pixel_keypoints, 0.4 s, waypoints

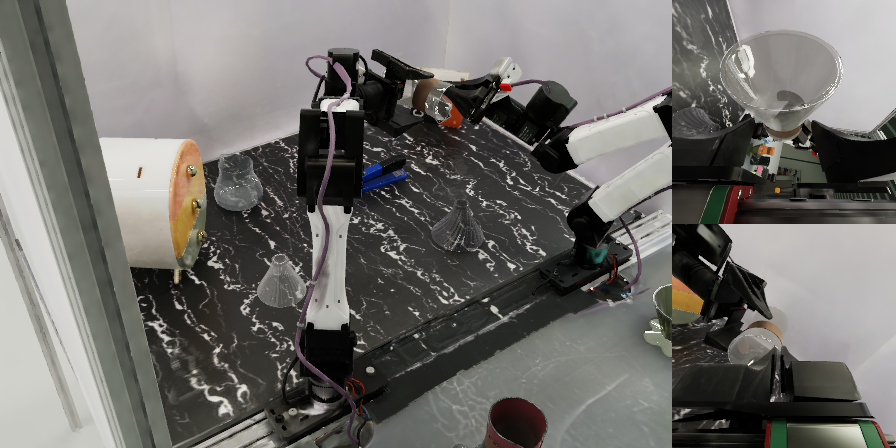R 219 -268 1373, -83 -56 7, 55 -79 26, 6. L 161 -248 1368, 75 -26 60, 15 -82 -55, 87. Camera 938, 0 -79 -62

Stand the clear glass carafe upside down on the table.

R663345500609302501614290500 L547322512597267511584346513
